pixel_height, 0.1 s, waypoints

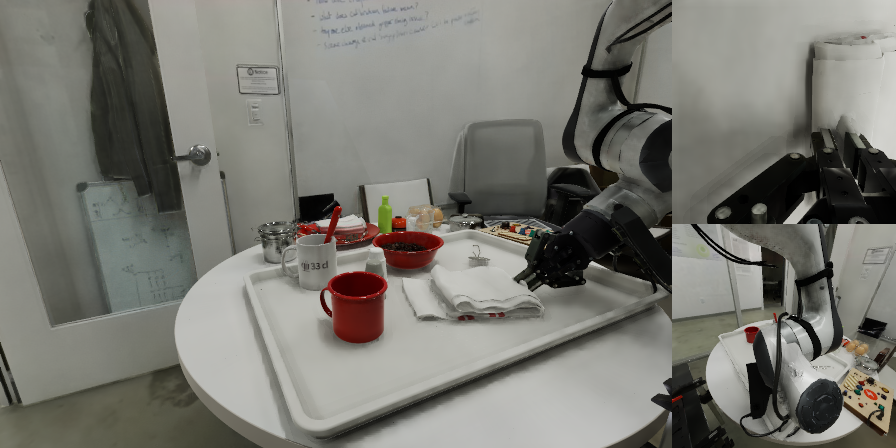R 324 269 537, -77 64 1, -64 -77 0, 9. Camera 301, -1 25 97, 100 5 0

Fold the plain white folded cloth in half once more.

R525278043500500500491
